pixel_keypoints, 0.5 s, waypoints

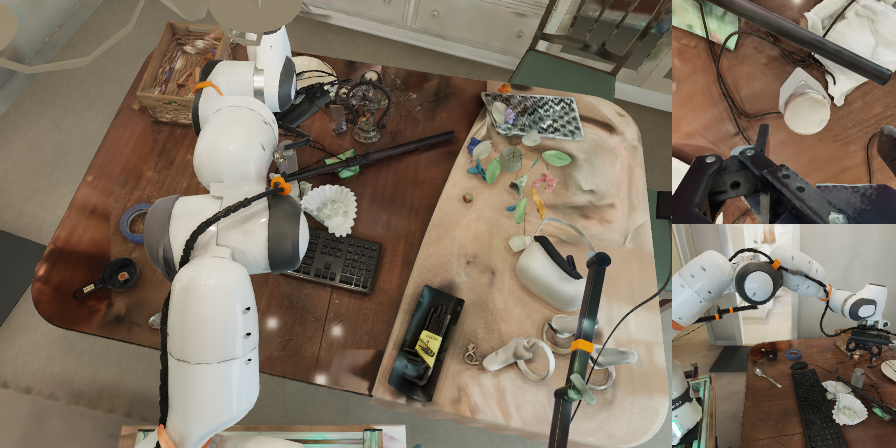R -133 -225 1203, 1 45 89, -71 63 -31, 77. Camera 1130, 1 -45 -89

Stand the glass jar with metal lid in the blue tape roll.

R446330531469370520431381536
